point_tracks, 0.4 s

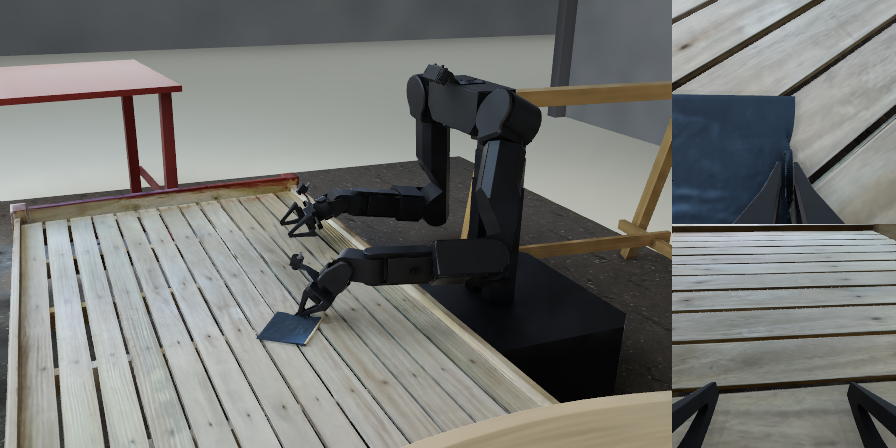R -142 11 2137, -88 47 -12, -30 -34 89, 99. L -78 205 1707, -61 67 42, 26 -33 91, 9. Camera 794, 0 -94 -34
0: (323.6, 208.9, 2.151)
1: (293.0, 234.9, 2.083)
2: (283.2, 221.1, 2.190)
10: (334.2, 278.4, 1.657)
11: (304.9, 308.2, 1.720)
12: (301.2, 313.5, 1.694)

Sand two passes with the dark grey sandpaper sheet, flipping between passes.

0: (323.7, 208.9, 2.151)
1: (293.0, 235.0, 2.083)
2: (283.2, 221.1, 2.190)
10: (321.5, 265.3, 1.722)
11: (294.1, 293.8, 1.787)
12: (290.9, 297.2, 1.770)
